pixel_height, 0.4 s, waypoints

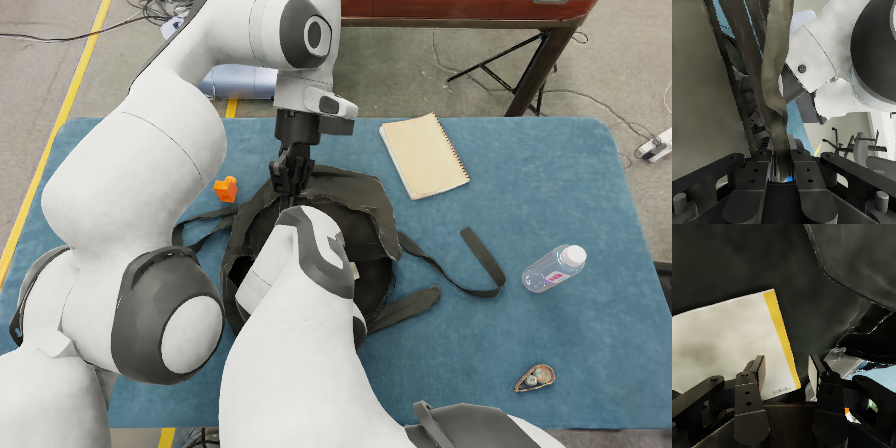R -98 805 248, -32 78 54, -95 -28 -15, 40. L -86 625 303, -16 62 -77, -33 -77 -54, 8. Camera 861, -1 92 39, 100 1 0

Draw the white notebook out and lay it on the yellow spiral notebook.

R293269054499501501500 L289205235500500500492
